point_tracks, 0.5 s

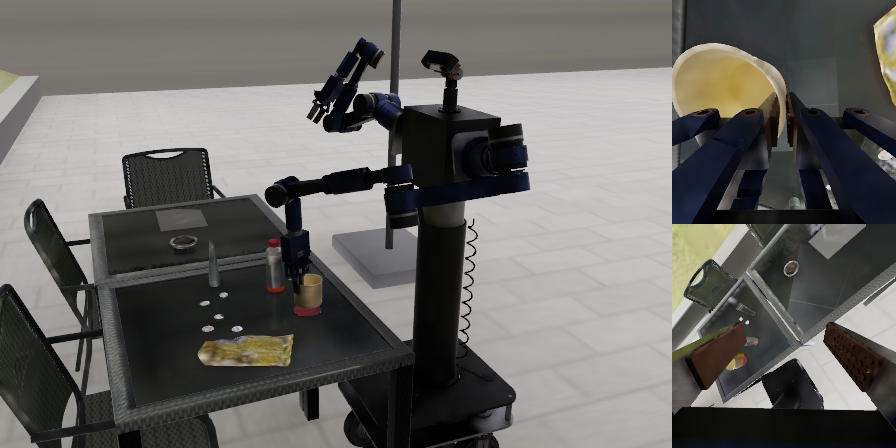R -91 -386 2298, -55 83 12, 23 1 97, 75. L -115 196 1875, 4 92 38, -65 31 -70, 6. Camera 922, 0 -94 -34
0: (329.1, 93.8, 2.284)
1: (308.3, 118.8, 2.251)
2: (315.0, 123.3, 2.344)
10: (296.1, 252.5, 1.829)
11: (295.5, 289.6, 1.866)
12: (301.4, 286.3, 1.884)

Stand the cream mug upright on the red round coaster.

0: (329.2, 93.9, 2.284)
1: (308.3, 118.9, 2.251)
2: (315.0, 123.3, 2.344)
10: (296.3, 256.4, 1.835)
11: (296.4, 293.0, 1.874)
12: (300.9, 290.5, 1.887)
